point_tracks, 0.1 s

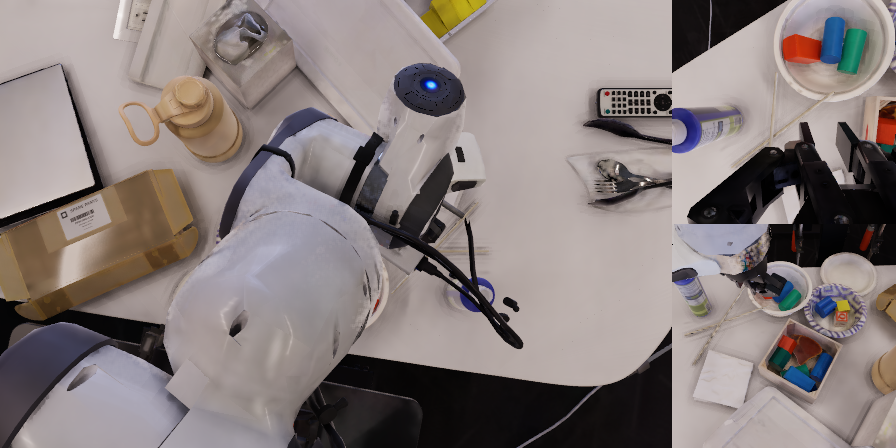R 77 10 994, -4 42 91, -79 -56 23, 25. Camera 1177, 0 -8 -100
0: (401.9, 191.3, 0.885)
1: (404.5, 240.1, 0.989)
2: (378.4, 221.9, 0.999)

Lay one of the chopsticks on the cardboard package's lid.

0: (427.5, 185.0, 0.918)
1: (428.6, 233.5, 1.021)
2: (403.5, 215.8, 1.032)
